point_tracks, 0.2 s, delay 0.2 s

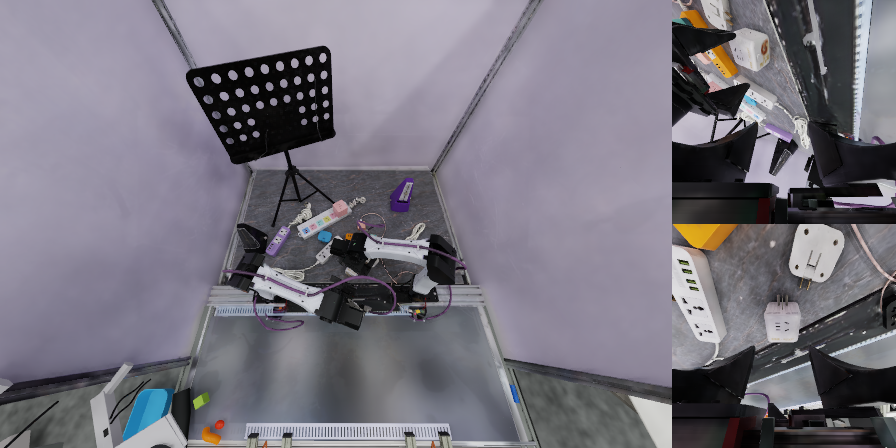R 73 191 864, 11 32 94, 83 49 -26, 87. L -16 251 775, 17 3 99, -40 92 4, 77. Camera 941, -1 -48 -88
0: (351.7, 264.1, 0.751)
1: (342.3, 261.2, 0.878)
2: (363.3, 274.6, 0.850)
10: (325.1, 298.5, 0.657)
11: (326.9, 299.4, 0.777)
12: (336.8, 276.9, 0.774)

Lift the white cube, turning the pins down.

0: (351.4, 264.2, 0.758)
1: (341.6, 261.1, 0.884)
2: (362.6, 274.4, 0.858)
10: (325.0, 298.6, 0.657)
11: (326.8, 299.4, 0.777)
12: (336.7, 276.8, 0.774)
